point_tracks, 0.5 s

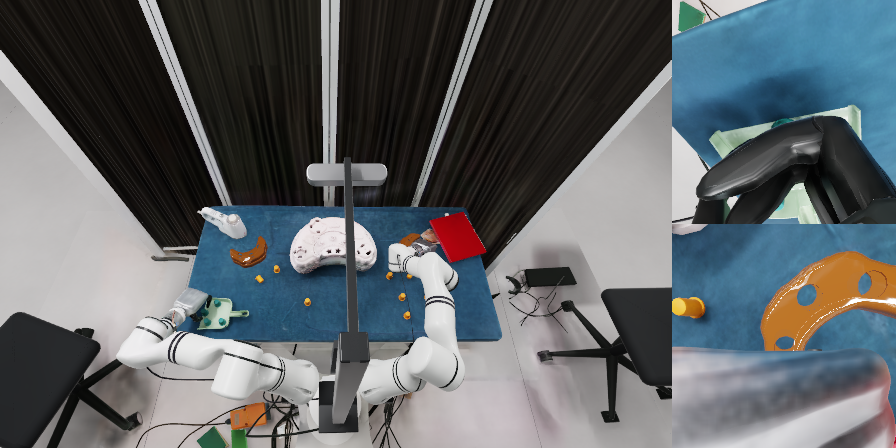R 325 146 1415, -24 55 80, 58 -58 57, 54, tips -17 88 127, -30 131 144, -35 81 101, -52 80 94, -58 82 63. L -488 325 1288, 23 62 75, 32 -78 54, 37, tips 9 90 127, 24 119 146, 29 81 92, 42 77 76, 60 72 74. Camera 1278, 2 -56 -83
0: (429.3, 245.0, 1.319)
1: (411.9, 265.8, 1.394)
2: (419.9, 254.2, 1.436)
3: (-0.017, 0.088, 0.127)
4: (-0.030, 0.131, 0.144)
5: (-0.035, 0.081, 0.101)
6: (-0.052, 0.080, 0.094)
7: (-0.058, 0.082, 0.063)
10: (186.1, 297.1, 1.197)
11: (208.0, 305.0, 1.303)
12: (200.0, 319.1, 1.273)
13: (0.009, 0.090, 0.127)
14: (0.024, 0.119, 0.146)
15: (0.029, 0.081, 0.092)
16: (0.042, 0.077, 0.076)
17: (0.060, 0.072, 0.074)

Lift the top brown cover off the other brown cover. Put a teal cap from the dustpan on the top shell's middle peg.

0: (429.4, 245.1, 1.320)
1: (414.1, 262.8, 1.406)
2: (417.9, 257.2, 1.426)
3: (-0.015, 0.092, 0.121)
4: (-0.029, 0.123, 0.142)
10: (185.9, 296.8, 1.197)
11: (205.4, 308.8, 1.294)
12: (202.1, 314.6, 1.281)
13: (0.008, 0.094, 0.118)
14: (0.024, 0.110, 0.143)
